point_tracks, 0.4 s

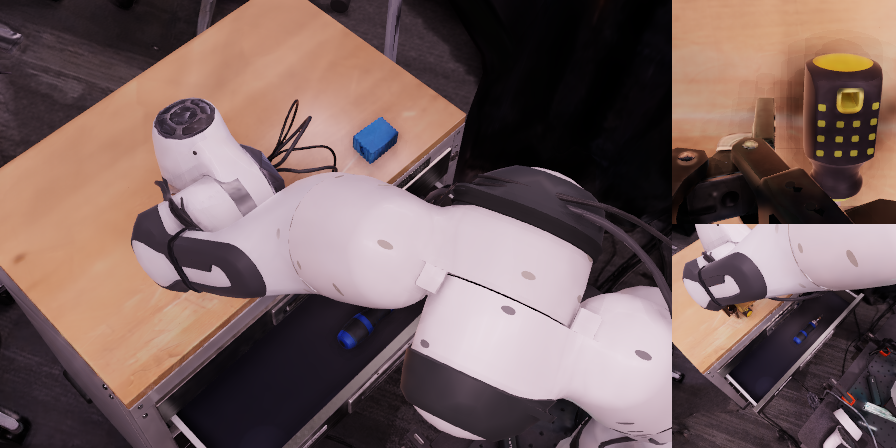R -167 62 1220, 0 52 85, -70 61 -37, 55. Camera 1088, 0 -53 -85
0: (211.1, 223.6, 1.118)
1: (240.4, 250.8, 1.234)
2: (201.9, 283.0, 1.206)

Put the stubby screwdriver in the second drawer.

0: (211.5, 224.4, 1.117)
1: (241.1, 251.5, 1.233)
2: (202.3, 283.9, 1.205)
